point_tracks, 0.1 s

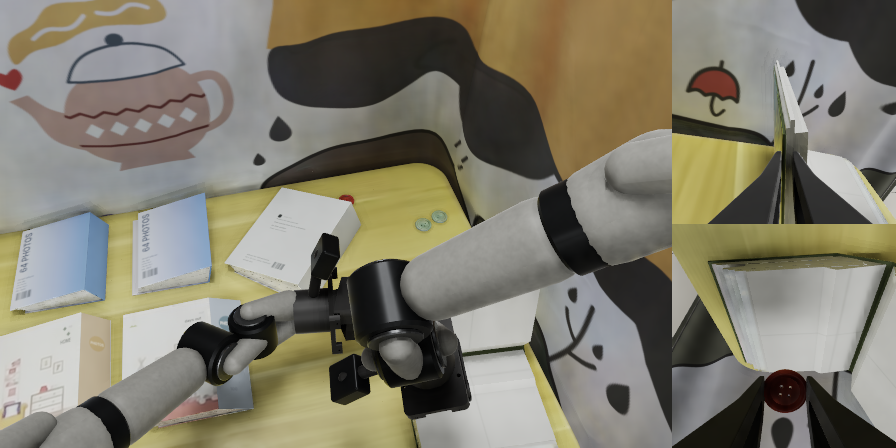R 127 196 676, 34 57 75, -7 -78 62, 26. L 81 105 759, 100 -7 0, 4 56 -83, 7. Camera 791, 0 -62 -78
0: (421.2, 351.0, 0.586)
1: (448.9, 412.5, 0.662)
2: (441.7, 374.6, 0.690)
10: (306.5, 311.3, 0.759)
11: (399.8, 311.9, 0.748)
12: (397.2, 297.9, 0.770)

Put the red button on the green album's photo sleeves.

0: (424.5, 368.9, 0.609)
1: (450.0, 423.2, 0.687)
2: (444.0, 389.8, 0.712)
10: (306.4, 311.4, 0.759)
11: (399.6, 310.7, 0.750)
12: (397.4, 299.2, 0.768)
